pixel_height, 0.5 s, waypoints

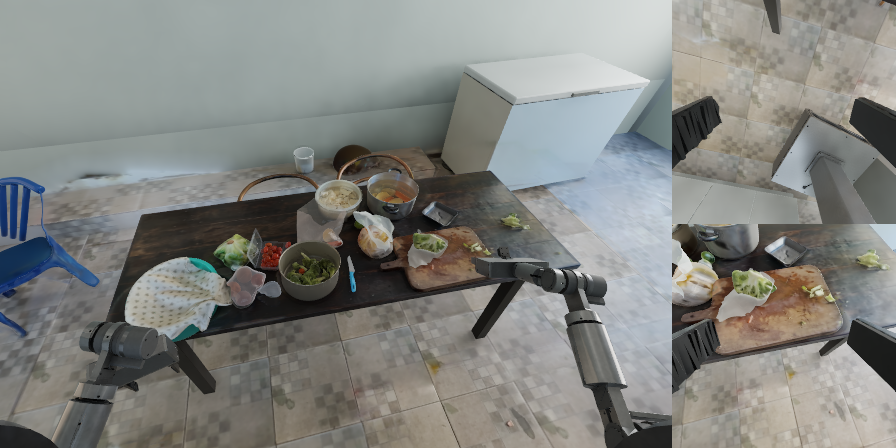R 499 825 650, -1 68 73, 100 1 1, 96. L -480 888 311, -4 99 9, 89 0 45, 96. Base. Camera 1090, 0 71 71, 100 0 0

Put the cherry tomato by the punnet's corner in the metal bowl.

R490261265 L156377203500500500500 B525498489
